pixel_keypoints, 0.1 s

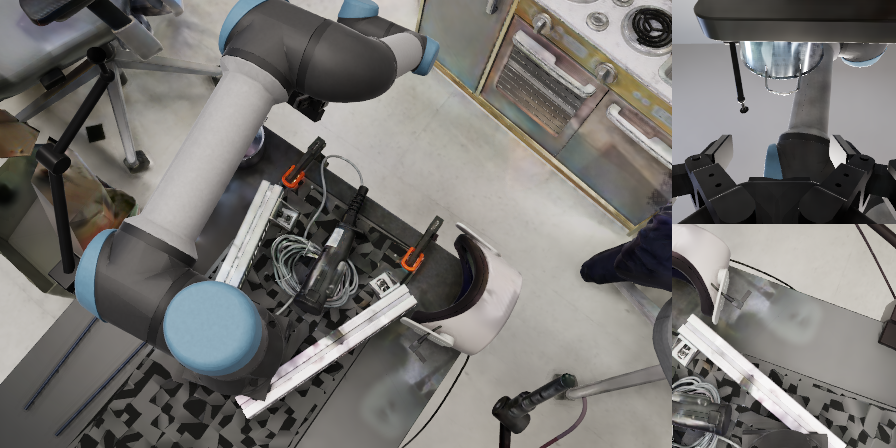R -107 -248 1145, -46 34 -82, 79 59 -20, 85. Camera 1073, 0 -32 -95

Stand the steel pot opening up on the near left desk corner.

R478274495425266494469312494
